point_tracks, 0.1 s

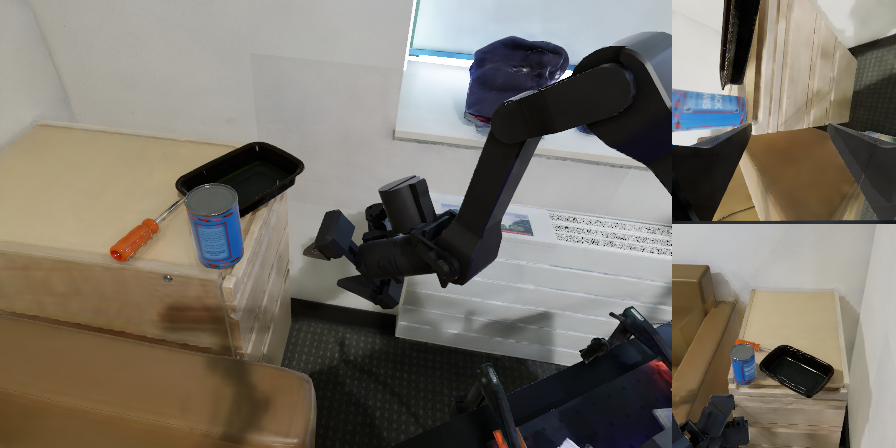R -15 70 672, -76 17 62, 58 60 55, 86. Camera 492, 5 -75 -66
0: (390.1, 258.8, 0.598)
1: (306.3, 249.0, 0.643)
2: (345.6, 285.2, 0.701)

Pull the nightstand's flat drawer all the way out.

0: (367.3, 275.8, 0.633)
1: (288.4, 261.0, 0.673)
2: (322.4, 300.0, 0.729)
